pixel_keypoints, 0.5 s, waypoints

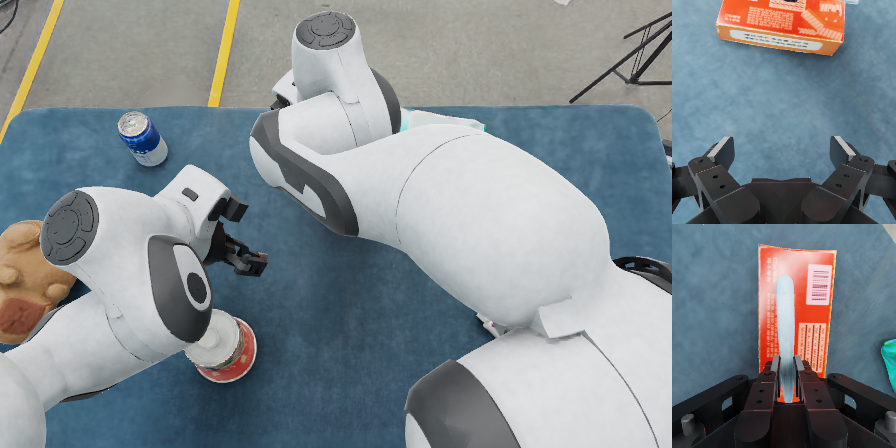R -8 -106 848, 1 35 94, 65 -72 26, 11. L -150 30 740, 27 8 96, 81 52 -27, 85. Camera 859, 1 -39 -92

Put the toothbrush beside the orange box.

R489335520486399518494390514 L373494565436531556393470552
